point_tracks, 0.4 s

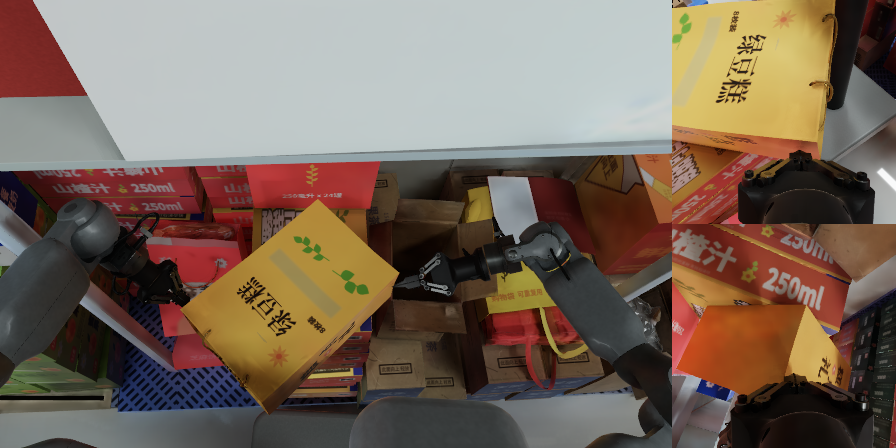R 124 129 1193, -93 27 26, 25 96 -11, 0. L -289 165 1154, 46 55 69, -58 78 -23, 0. Camera 1077, 2 -43 -90
0: (452.5, 271.8, 1.163)
1: (394.5, 281.3, 1.195)
2: (397.0, 290.7, 1.192)
10: (151.1, 277.2, 1.070)
11: (188.8, 310.4, 1.151)
12: (195.2, 302.3, 1.156)

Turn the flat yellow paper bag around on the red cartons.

0: (449.4, 259.3, 1.164)
1: (391.6, 267.2, 1.199)
2: (393.8, 276.6, 1.197)
10: (156.1, 286.1, 1.058)
11: (191.9, 322.1, 1.136)
12: (198.9, 314.3, 1.141)
